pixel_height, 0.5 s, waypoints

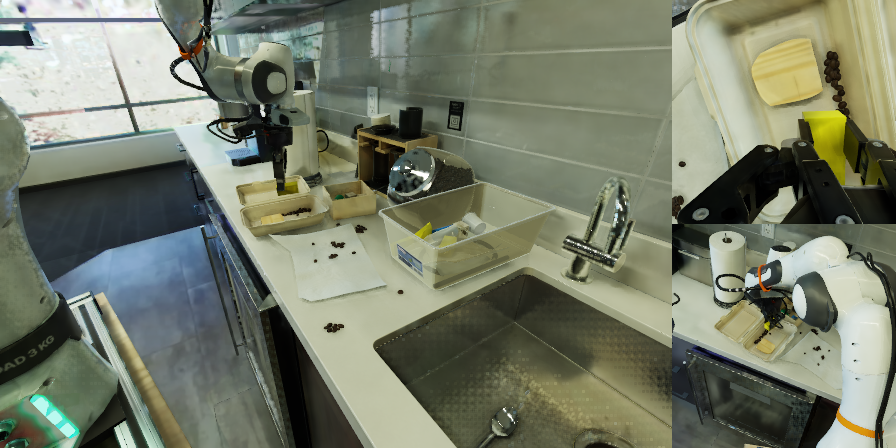R -171 313 868, -9 100 -2, -7 1 100, 28. Camera 593, -3 46 89, 100 6 0

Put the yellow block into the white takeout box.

R263198253501483501472
